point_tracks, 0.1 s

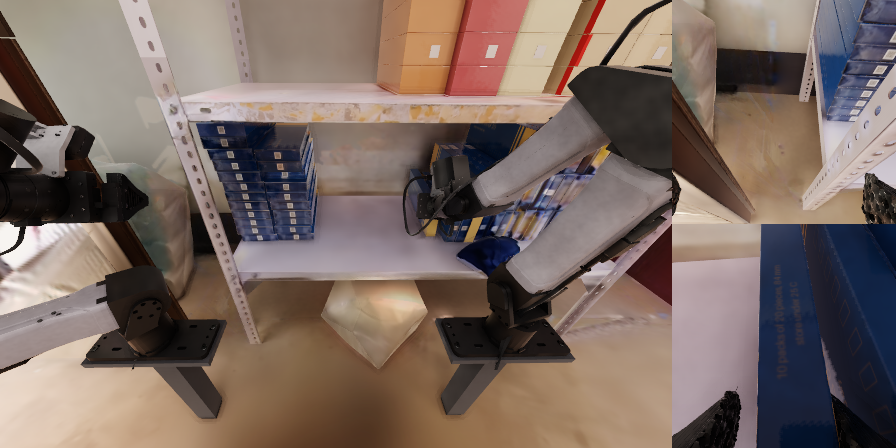R 268 -47 684, 10 -4 99, 99 6 -10, 43. L -364 -37 386, -1 -5 100, 100 -4 1, 94. Camera 426, 0 -82 -57
0: (443.2, 206.3, 0.565)
1: (417.3, 207.3, 0.687)
2: (439.9, 208.5, 0.681)
10: (13.3, 196.9, 0.266)
11: (147.8, 200.0, 0.387)
12: (77.3, 202.6, 0.385)

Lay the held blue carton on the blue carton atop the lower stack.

0: (442.8, 207.4, 0.566)
1: (423.0, 209.0, 0.686)
2: (430.1, 209.1, 0.685)
10: (13.2, 196.9, 0.266)
11: (147.7, 200.0, 0.387)
12: (77.3, 202.6, 0.385)
